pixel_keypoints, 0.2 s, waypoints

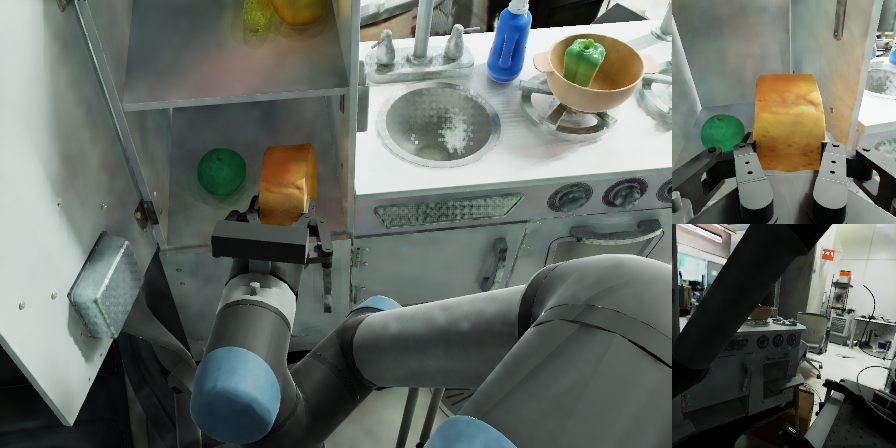R -63 -19 822, 9 -61 78, 99 10 -4, 46. Camera 725, 0 -62 -78

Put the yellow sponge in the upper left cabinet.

R427493585434410577453413578
